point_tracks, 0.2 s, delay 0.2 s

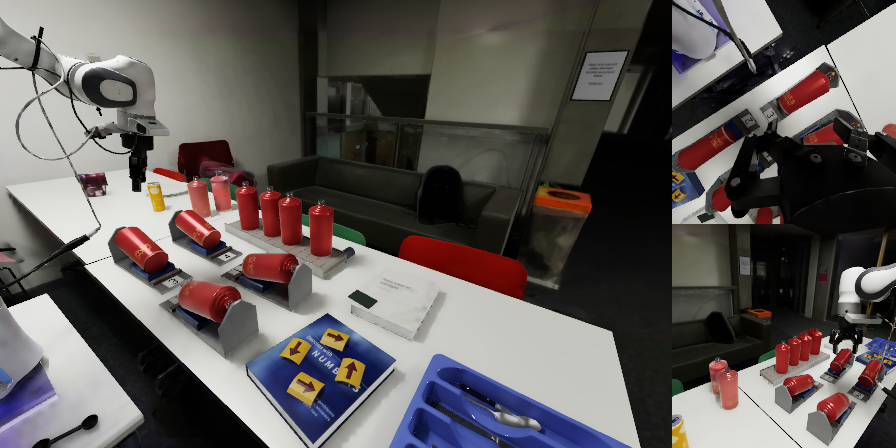R -593 -111 848, -22 91 35, -41 -41 81, 87. Camera 570, 2 -91 -41
0: (138.1, 147.0, 0.805)
1: (136.5, 192.8, 0.804)
2: (142.1, 181.9, 0.891)

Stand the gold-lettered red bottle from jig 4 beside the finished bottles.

0: (164.7, 156.2, 0.911)
1: (158.9, 196.2, 0.911)
2: (179.5, 187.4, 1.008)
